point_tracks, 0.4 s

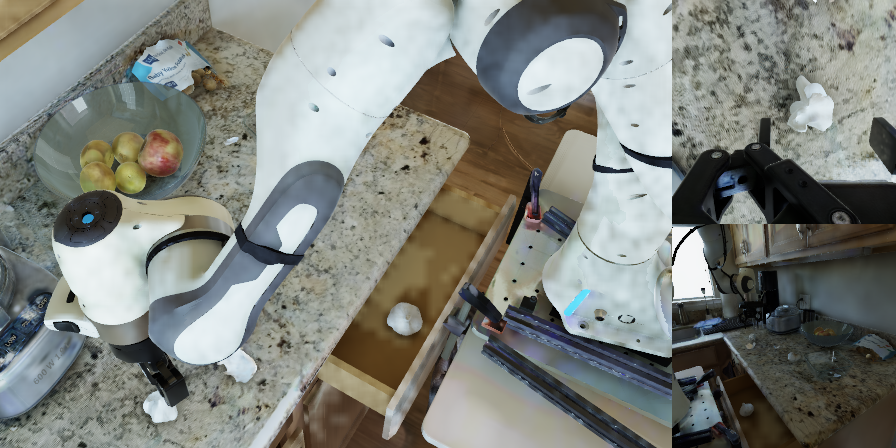R -240 209 910, -2 61 79, 65 60 -45, 72. Camera 946, 0 -60 -80
0: (139.8, 335.4, 0.816)
1: (140.9, 354.8, 0.931)
2: (177.1, 402.9, 0.890)

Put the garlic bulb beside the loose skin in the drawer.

0: (137.1, 348.8, 0.815)
1: (140.1, 364.8, 0.932)
2: (177.1, 412.6, 0.892)
